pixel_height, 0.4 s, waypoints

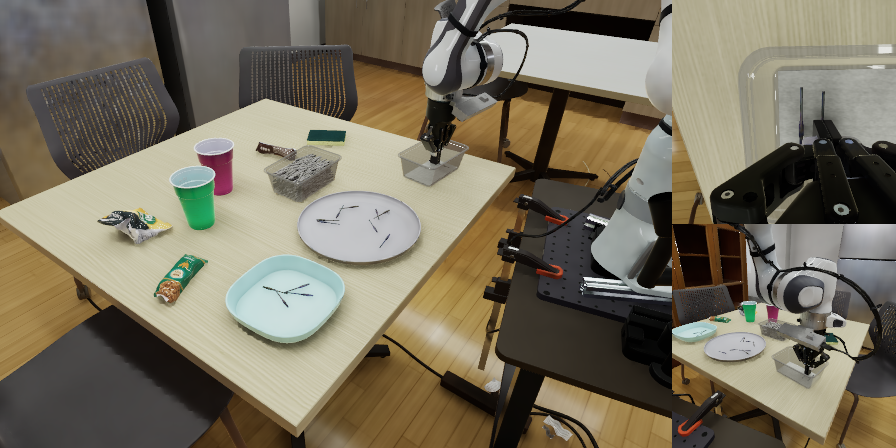R 259 558 1087, 0 100 0, -69 0 -72, 3. Camera 583, 0 58 82, 100 1 0

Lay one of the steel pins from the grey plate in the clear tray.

R435159025500500500513
